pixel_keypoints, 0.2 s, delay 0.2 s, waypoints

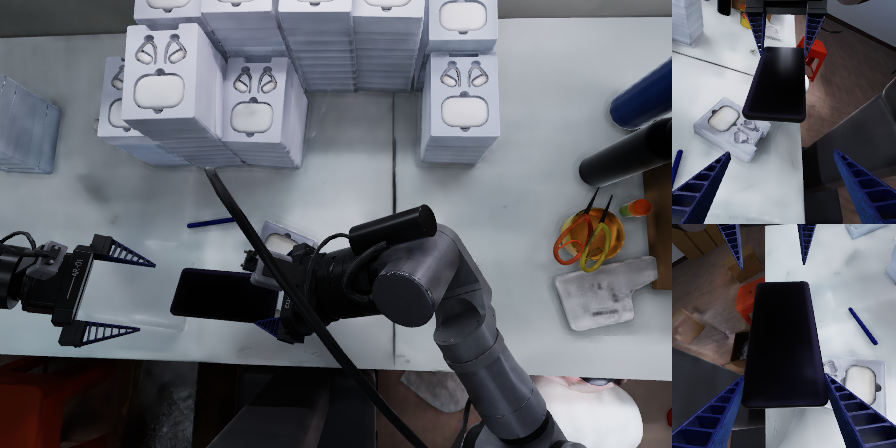R -112 115 610, -78 22 59, 11 -88 46, 78. L -308 113 618, 91 20 36, -1 88 -48, 103. Camera 868, -9 -12 -99

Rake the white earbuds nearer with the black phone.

R484591504422636509427584480 L224586502299665498321554499
